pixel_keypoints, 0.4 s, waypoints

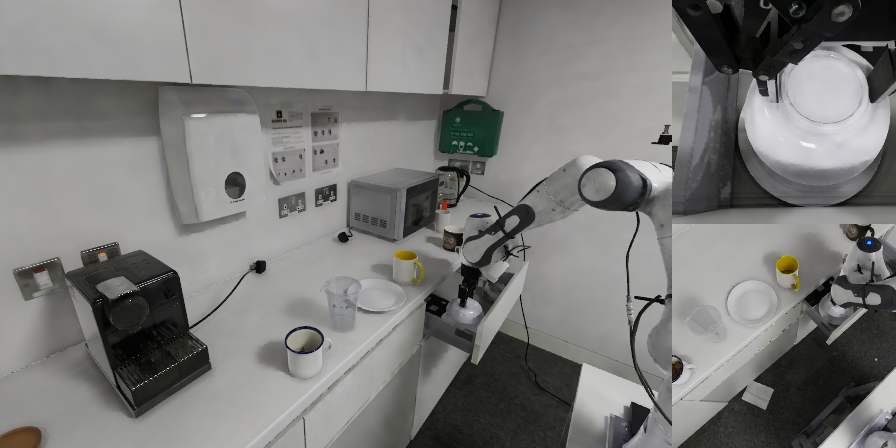R 486 289 1207, 1 94 35, 66 -27 70, 70. Camera 601, 0 -94 -35

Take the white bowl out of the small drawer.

R643510451636561463641554442
